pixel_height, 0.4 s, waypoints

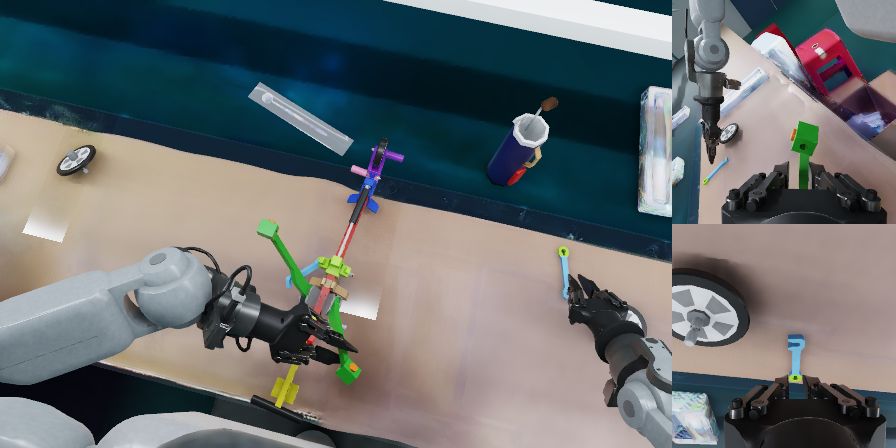R 429 1019 210, 0 71 70, -100 0 1, 18. L 18 888 67, 82 52 -26, -54 51 -67, 22. Camera 1060, 0 96 29, 100 0 0

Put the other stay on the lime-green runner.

R572274030500500500499 L348356170501501501497
